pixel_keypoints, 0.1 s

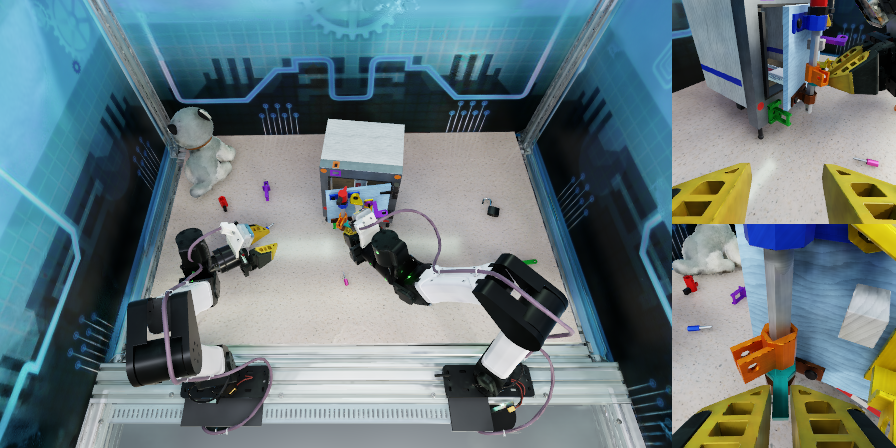R 39 14 986, -51 -51 69, 83 -50 25, 8. L -162 38 951, 84 -38 39, 53 72 -45, 40. Camera 984, -1 -51 -86

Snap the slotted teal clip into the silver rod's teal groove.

R538540498510505504516500502 L387553499439537498427507501
